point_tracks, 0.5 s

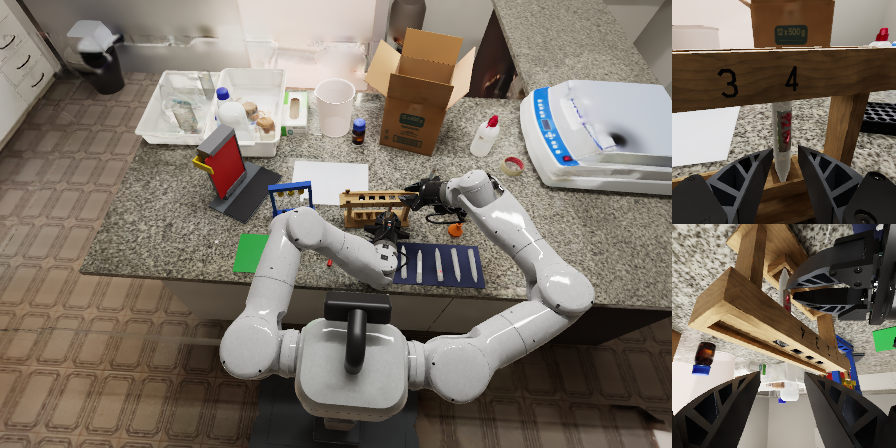R 215 -101 1132, -63 -5 78, -60 67 -44, 37. L 184 -32 1233, 19 -66 73, 98 18 -10, 32. Camera 1079, 1 -54 -84
0: (435.3, 191.2, 1.039)
1: (408.1, 186.5, 1.145)
2: (398.8, 197.9, 1.120)
10: (386.1, 238.6, 1.146)
11: (396.7, 216.0, 1.231)
12: (381.8, 213.4, 1.236)

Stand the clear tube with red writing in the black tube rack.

0: (435.3, 191.2, 1.038)
1: (408.1, 186.6, 1.144)
2: (398.9, 197.8, 1.120)
10: (386.4, 234.8, 1.163)
11: (391.9, 212.0, 1.249)
12: (386.2, 211.0, 1.251)
